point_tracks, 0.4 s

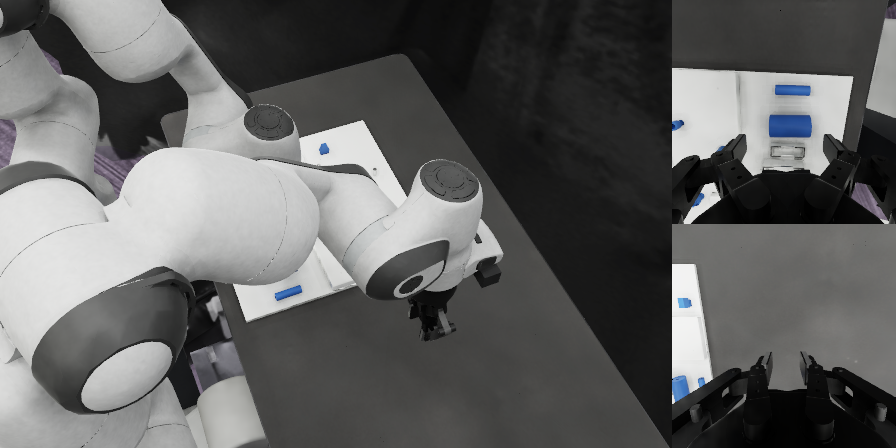R 129 145 1078, 0 59 81, 36 75 -55, 32. L -97 46 1288, 0 58 81, -92 33 -24, 85. Camera 1140, 0 -59 -80
0: (430.5, 277.9, 0.981)
1: (414.6, 306.5, 1.092)
2: (429.6, 335.2, 1.063)
10: (277.5, 209.7, 1.190)
11: (254.1, 259.8, 1.275)
12: (308.8, 240.2, 1.300)

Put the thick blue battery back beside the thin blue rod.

0: (430.5, 277.9, 0.981)
1: (414.6, 306.6, 1.092)
2: (429.5, 335.1, 1.063)
10: (275.9, 145.9, 1.145)
11: (252.1, 203.0, 1.229)
12: (309.0, 184.1, 1.254)
